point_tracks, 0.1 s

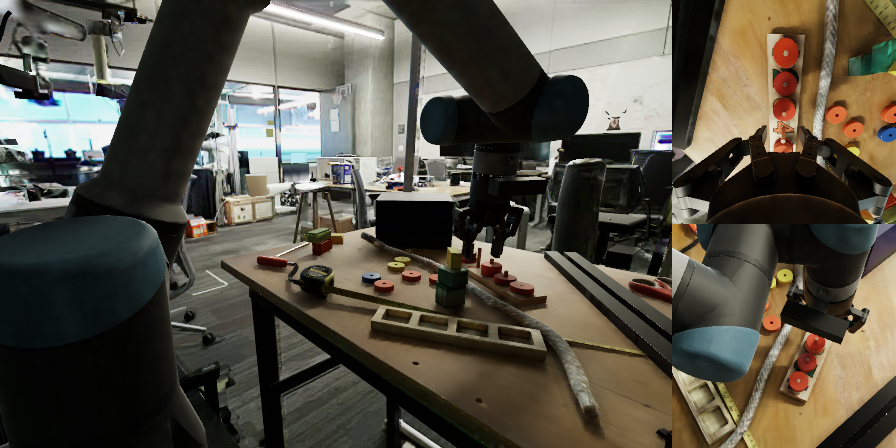R 289 53 676, 0 95 32, -98 6 -19, 52. Camera 250, -2 -98 -21
0: (491.2, 191.2, 0.638)
1: (498.6, 249.4, 0.683)
2: (466.0, 252.3, 0.669)

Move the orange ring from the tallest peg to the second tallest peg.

0: (474.4, 191.0, 0.688)
1: (482.1, 245.3, 0.733)
2: (451.5, 247.7, 0.719)
